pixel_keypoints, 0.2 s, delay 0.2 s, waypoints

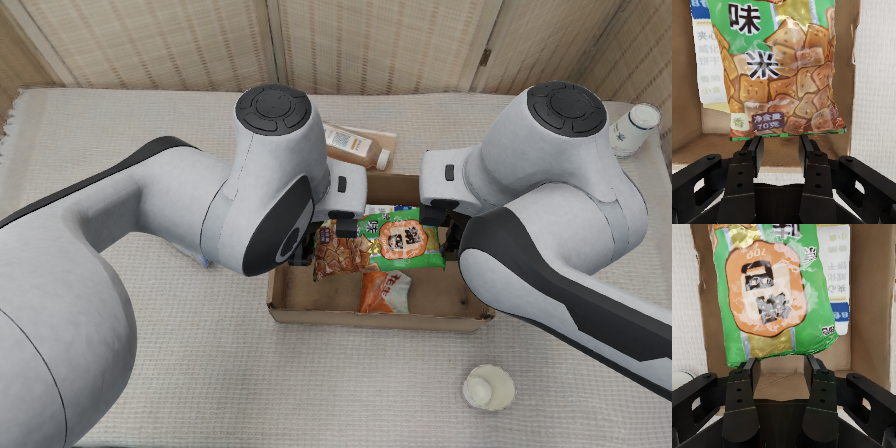R 168 17 725, -11 37 92, 10 -92 38, 40. L -44 26 734, 4 40 92, -6 92 -40, 32. Camera 876, 0 -41 -91

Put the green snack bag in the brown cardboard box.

R620527650597592626593539626 L495512647498572628498533623
